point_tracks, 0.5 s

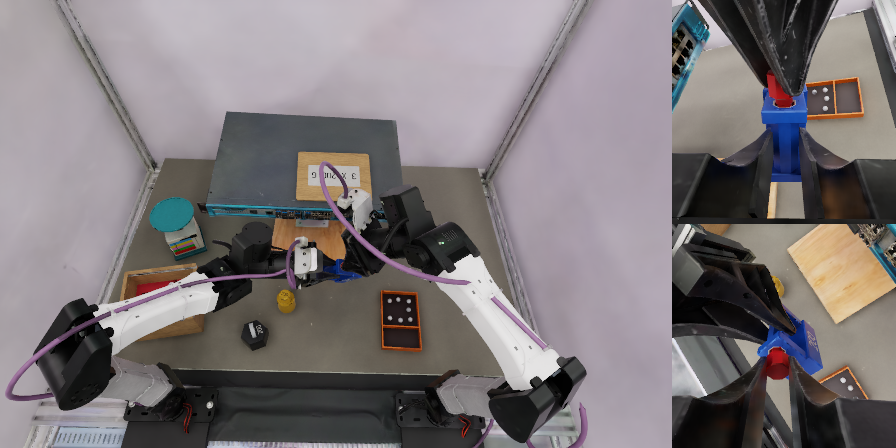R 26 76 770, -70 10 71, 55 -55 63, 19. L -3 99 812, 97 5 23, 3 95 -32, 22. Camera 964, 3 -57 -82
0: (396.2, 258.9, 0.685)
1: (343.7, 267.0, 0.758)
2: (353.8, 255.3, 0.782)
10: (278.9, 268.4, 0.785)
11: (334.7, 279.0, 0.806)
12: (334.2, 259.9, 0.819)

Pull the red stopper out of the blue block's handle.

0: (401.6, 258.2, 0.677)
1: (350.1, 262.0, 0.755)
2: (355.3, 256.0, 0.768)
10: (277.8, 268.9, 0.790)
11: (332.9, 274.1, 0.817)
12: (332.5, 265.2, 0.824)
